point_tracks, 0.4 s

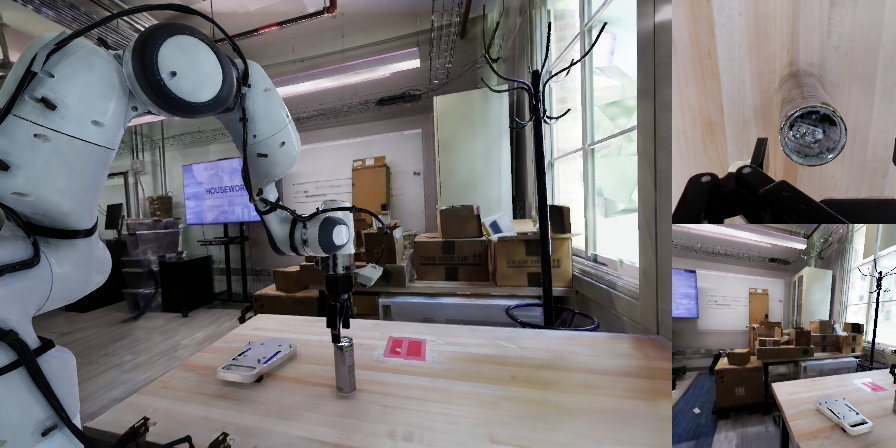R 14 288 743, 5 100 2, -29 4 -96, 87. Camera 472, -6 -100 -4
0: (339.3, 289.6, 0.740)
1: (346.9, 327.9, 0.794)
2: (335.6, 345.0, 0.691)

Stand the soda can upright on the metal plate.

0: (340.8, 297.7, 0.744)
1: (348.6, 334.4, 0.801)
2: (337.6, 353.3, 0.699)
